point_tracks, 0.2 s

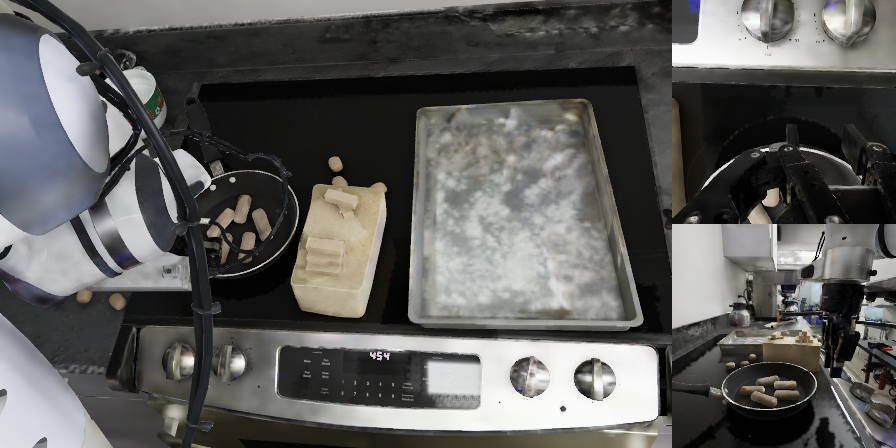R -203 78 981, 18 54 82, -98 2 20, 39. Camera 872, -17 -58 -80
0: (161.5, 233.9, 0.882)
1: (213.8, 278.2, 0.975)
2: (174.9, 278.4, 0.987)

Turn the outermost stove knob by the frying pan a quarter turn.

0: (134.0, 284.7, 0.856)
1: (189.5, 328.6, 0.945)
2: (149.8, 327.1, 0.958)
